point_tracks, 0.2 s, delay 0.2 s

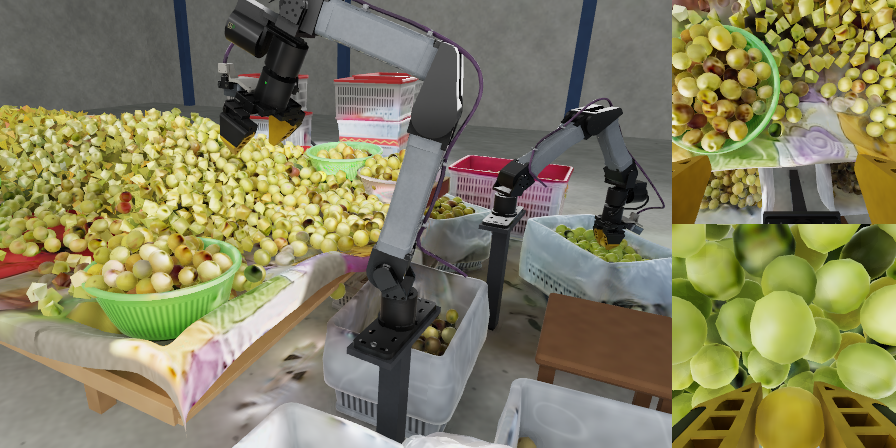R 889 67 1571, -1 94 34, 5 34 -94, 30. L -143 -143 836, -40 74 54, 54 -29 79, 93. Camera 823, 0 -94 -34
0: (613.4, 209.7, 1.530)
1: (601.5, 241.5, 1.594)
2: (610.3, 247.2, 1.547)
10: (277.3, 80.8, 0.771)
11: (275.2, 137.9, 0.881)
12: (231.6, 147.7, 0.791)

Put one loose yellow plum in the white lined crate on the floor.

0: (613.3, 209.6, 1.531)
1: (601.4, 241.4, 1.595)
2: (610.1, 247.0, 1.549)
10: (277.3, 80.7, 0.771)
11: (275.3, 137.9, 0.881)
12: (231.6, 147.6, 0.791)
